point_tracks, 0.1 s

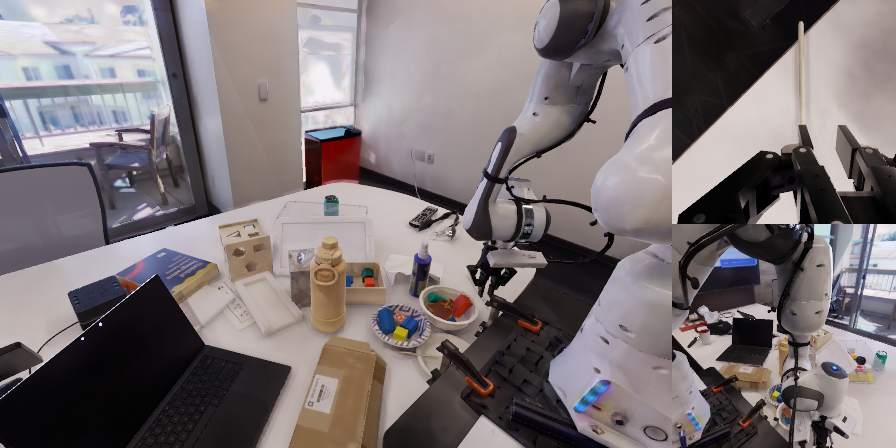R 435 200 951, -2 91 41, -100 -1 -1, 24. Camera 667, 1 -88 -48
0: (494.4, 256.9, 0.902)
1: (493.1, 292.9, 0.952)
2: (478.0, 292.8, 0.951)

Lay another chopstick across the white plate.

0: (497.1, 261.6, 0.908)
1: (495.6, 296.8, 0.959)
2: (480.9, 297.1, 0.957)
